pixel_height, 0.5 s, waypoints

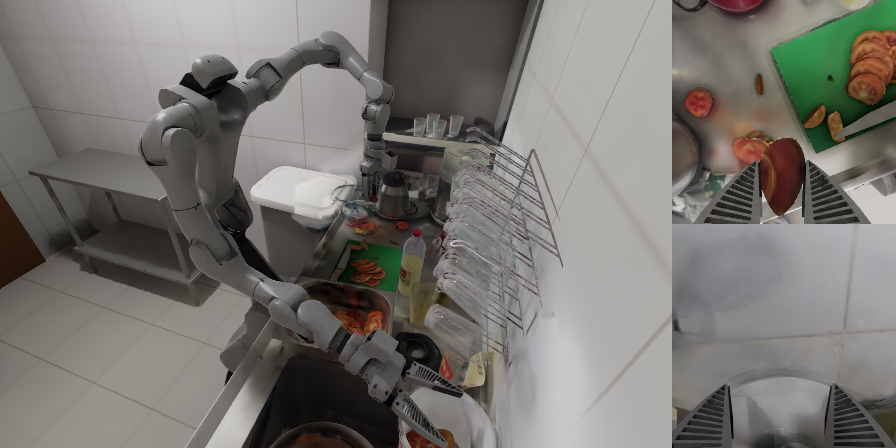R 221 671 316, 83 21 -52, -53 0 -85, 97. L 143 657 1163, 0 100 0, -67 0 -74, 44. Camera 878, 0 56 83, 100 0 0

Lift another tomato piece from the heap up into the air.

R448416208500500500503 L371196221500500500498
